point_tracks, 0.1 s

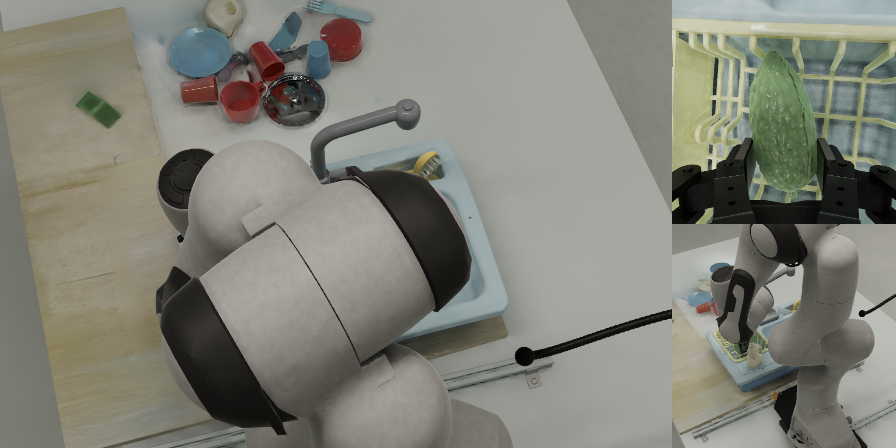R -119 49 1334, 9 29 95, 34 89 -31, 39. Camera 1294, 0 -47 -88
0: (229.1, 235.2, 1.219)
1: (239.8, 240.7, 1.343)
2: (253.7, 280.7, 1.324)

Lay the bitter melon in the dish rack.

0: (222.5, 233.7, 1.227)
1: (235.2, 252.6, 1.344)
2: (239.8, 266.4, 1.338)
